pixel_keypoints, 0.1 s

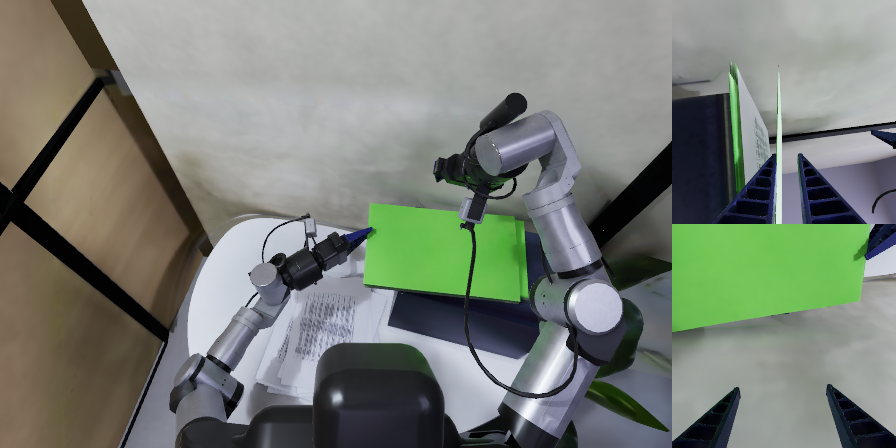R 255 -87 980, -11 21 97, -97 -22 -7, 69. L 83 18 1142, 83 -52 19, -4 -39 -92, 19. Camera 1306, -1 -50 -87

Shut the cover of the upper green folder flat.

R640413501638448501596433501 L493550504532508508532516501
